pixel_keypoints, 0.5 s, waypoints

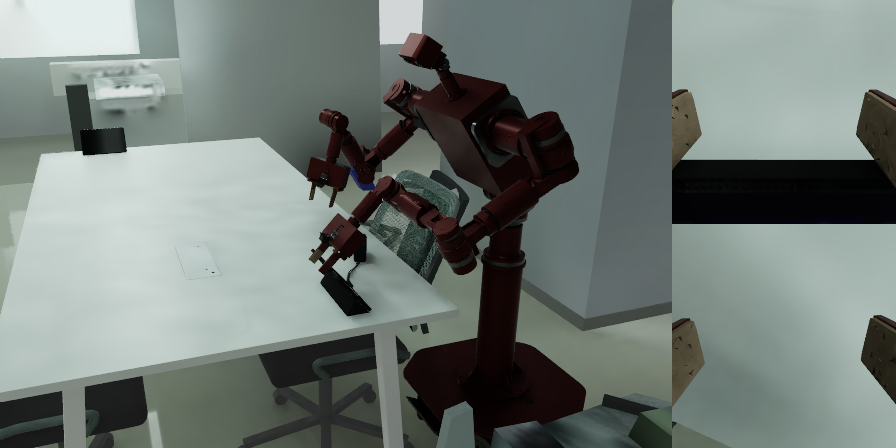R -51 -85 2320, -24 94 25, -86 -32 39, 74. L -46 109 1800, -65 76 2, -35 -32 88, 74. Camera 839, 0 -94 -34

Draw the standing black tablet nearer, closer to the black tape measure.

R494416500497471500475458500 L519509504486549505497567505
